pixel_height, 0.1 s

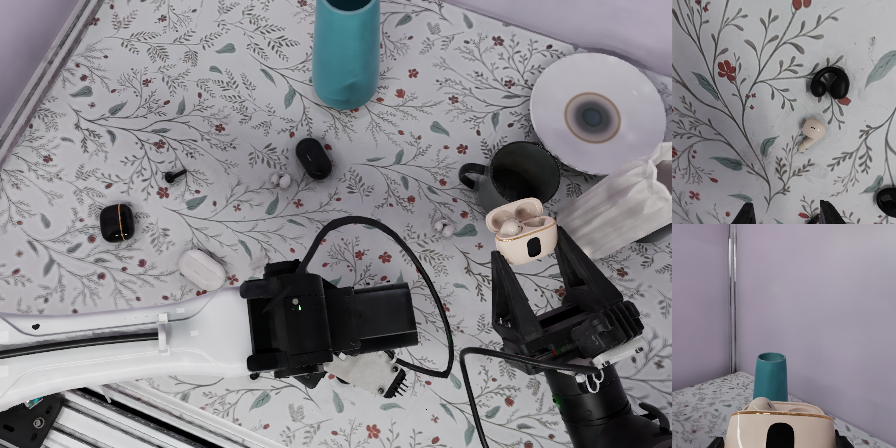R 173 476 109, -36 -22 90, 93 -4 37, 54. L -14 674 56, 8 99 7, -55 10 -83, 33. Camera 757, 0 96 27, 100 0 0

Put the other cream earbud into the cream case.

R531252281500500500496 L326347077495511504501
